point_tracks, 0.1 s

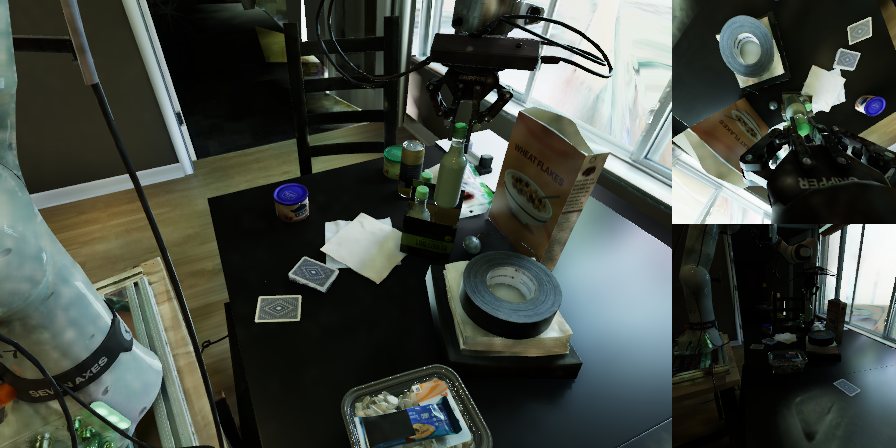R 216 -157 670, 2 76 65, -95 -19 26, 26. Camera 628, -3 -76 -65
0: (474.4, 62.8, 0.593)
1: (473.6, 135.7, 0.664)
2: (446.3, 132.1, 0.676)

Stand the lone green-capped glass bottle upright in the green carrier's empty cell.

0: (474.8, 81.0, 0.618)
1: (466.8, 148.0, 0.694)
2: (455.4, 146.4, 0.699)
